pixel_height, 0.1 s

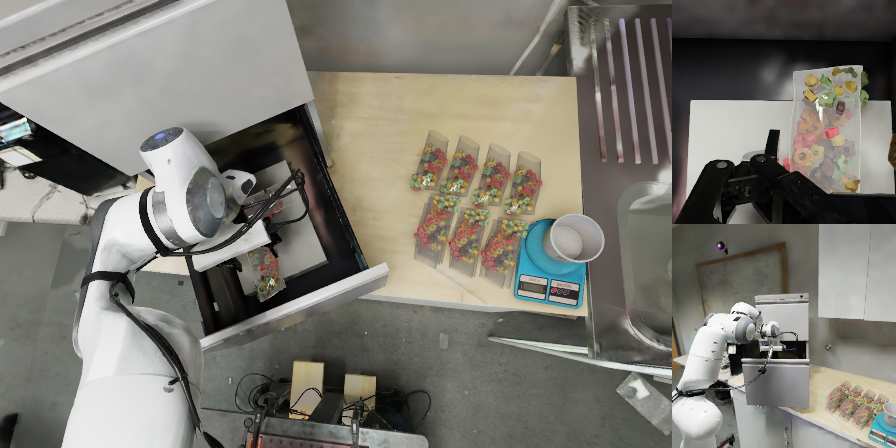R -259 772 120, 15 91 -39, -93 0 -36, 81. Camera 952, -11 96 25, 99 11 0

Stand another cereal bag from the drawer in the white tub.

R259261165500502500499
